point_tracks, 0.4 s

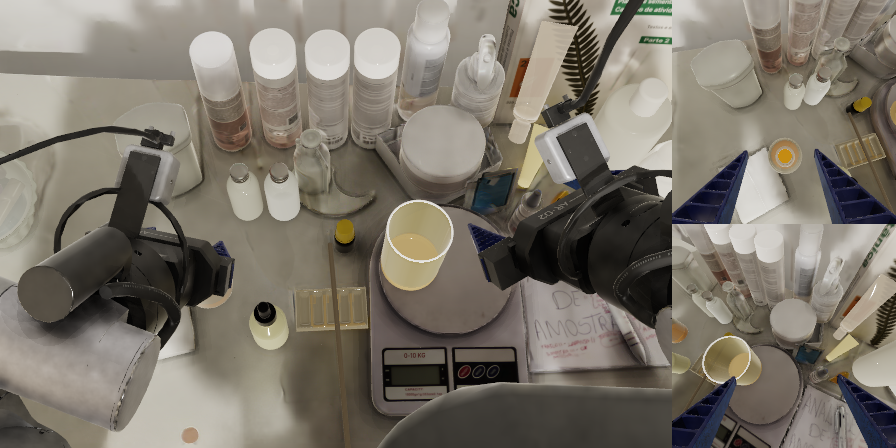R 174 -20 738, -37 -30 88, 86 -46 20, 103. L -149 15 771, 13 -28 95, 98 20 -8, 68. Camera 865, 0 -38 -93
0: (606.1, 244.7, 0.632)
1: (466.4, 233.7, 0.725)
2: (573.4, 173.8, 0.750)
10: (139.1, 281.9, 0.657)
11: (227.6, 248.1, 0.767)
12: (142.1, 230.3, 0.774)

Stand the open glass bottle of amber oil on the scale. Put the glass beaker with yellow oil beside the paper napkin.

0: (566.2, 247.2, 0.641)
1: (433.8, 254.7, 0.733)
2: (525.5, 183.4, 0.761)
10: (141.4, 287.7, 0.662)
11: (227.3, 256.6, 0.773)
12: (145.5, 238.7, 0.780)
